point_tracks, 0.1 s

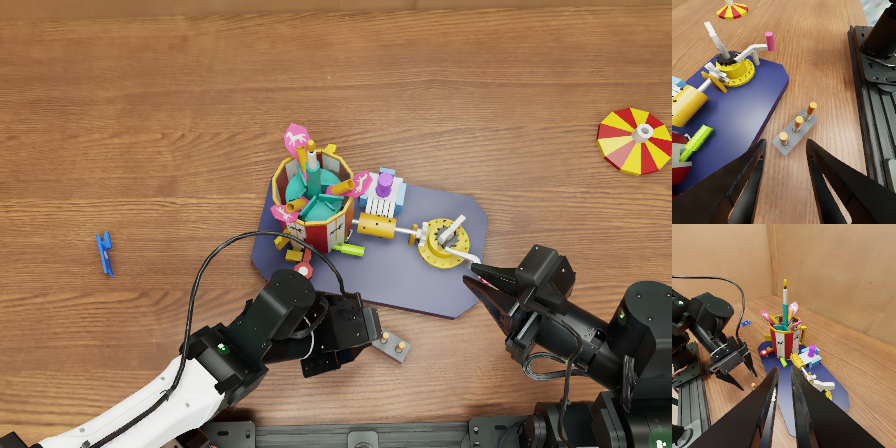R 159 61 646, -74 -46 48, 63 -73 27, 14. L 33 149 801, 74 4 67, 22 93 -30, 42. Camera 886, 0 -33 -94
0: (576.4, 336.4, 0.588)
1: (467.9, 289.0, 0.641)
2: (484.5, 266.5, 0.650)
10: (291.3, 338.2, 0.721)
11: (364.2, 351.6, 0.792)
12: (354.0, 308.5, 0.810)

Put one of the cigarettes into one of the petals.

0: (576.5, 336.5, 0.588)
1: (467.8, 289.2, 0.641)
2: (484.7, 266.4, 0.650)
10: (295.7, 337.3, 0.725)
11: (367.4, 350.2, 0.797)
12: (356.4, 306.8, 0.816)
